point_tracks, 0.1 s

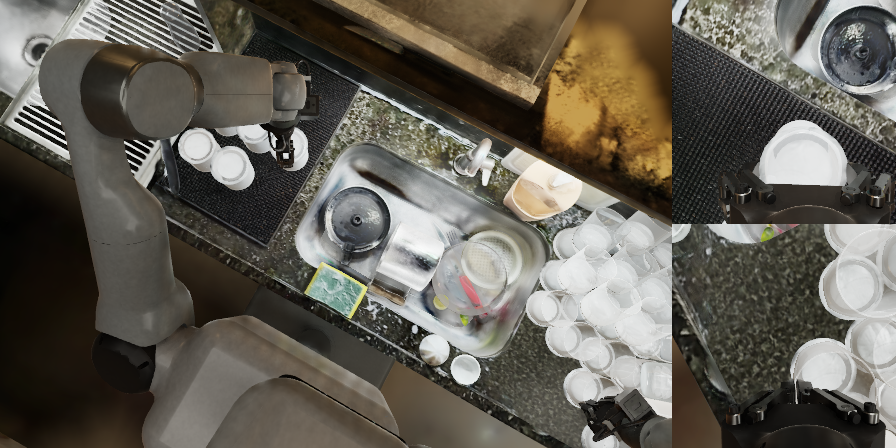R 530 389 998, -1 16 99, 81 -58 10, 5. L -109 -177 1074, 0 16 99, 2 99 -16, 88. Camera 1103, 0 -16 -99
0: (616.0, 418.9, 0.880)
1: (578.0, 408.2, 0.997)
2: (586.7, 401.2, 0.999)
10: (283.4, 128.7, 0.955)
11: (289.2, 170.1, 1.065)
12: (289.0, 125.1, 1.082)

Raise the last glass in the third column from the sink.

0: (617.1, 418.9, 0.877)
1: (579.8, 407.4, 0.995)
2: (586.9, 401.7, 0.996)
10: (284.0, 128.7, 0.954)
11: (289.7, 170.5, 1.063)
12: (289.6, 125.0, 1.081)
